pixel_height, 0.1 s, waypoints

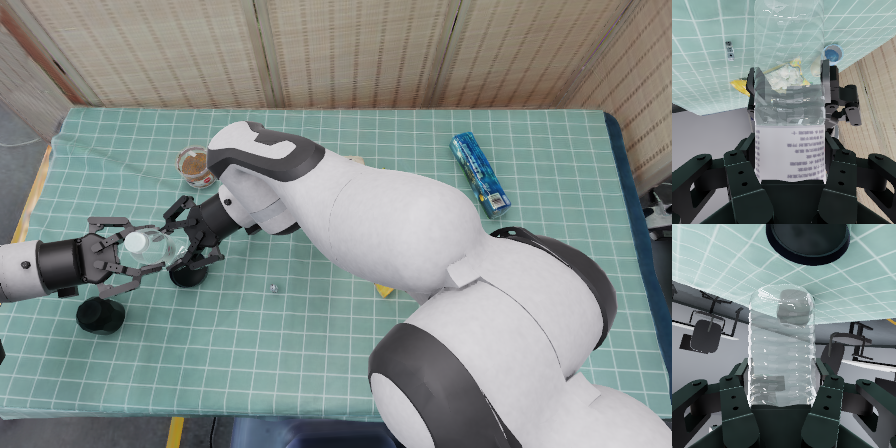R -321 713 236, -85 35 -40, 49 22 -84, 51. L -322 657 221, 90 32 30, -23 -22 95, 52. Camera 860, -1 93 37, 100 2 0

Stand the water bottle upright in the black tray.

R170251124489501496461 L155246185489503493460
